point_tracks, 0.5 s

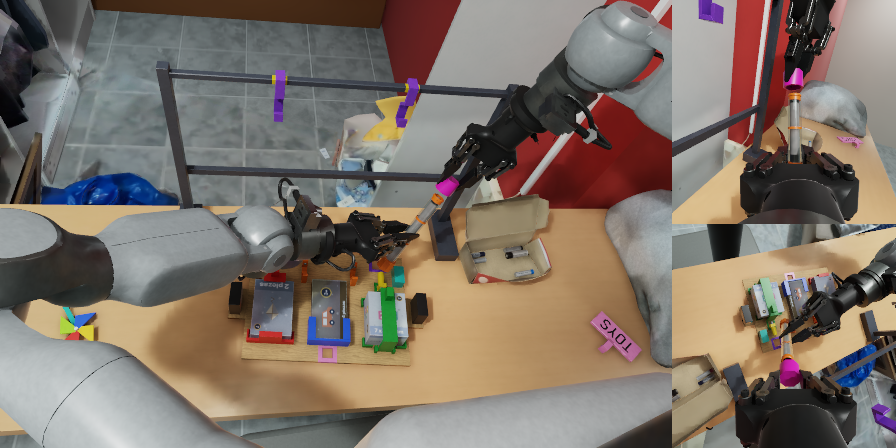R 187 -66 824, -47 50 73, -86 -45 -25, 29. L 132 14 872, 86 -6 50, 41 67 -62, 21. Camera 873, 14 -55 -83
0: (499.9, 139.1, 0.736)
1: (460.1, 190.9, 0.830)
2: (436.5, 177.0, 0.818)
10: (353.4, 237.2, 0.812)
11: (417.1, 240.0, 0.859)
12: (405.4, 224.3, 0.884)

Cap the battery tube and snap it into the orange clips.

0: (496.6, 143.9, 0.740)
1: (455.3, 193.5, 0.832)
2: (437.2, 183.2, 0.823)
10: (353.4, 237.3, 0.811)
11: (415.4, 237.6, 0.863)
12: (407.3, 226.8, 0.880)
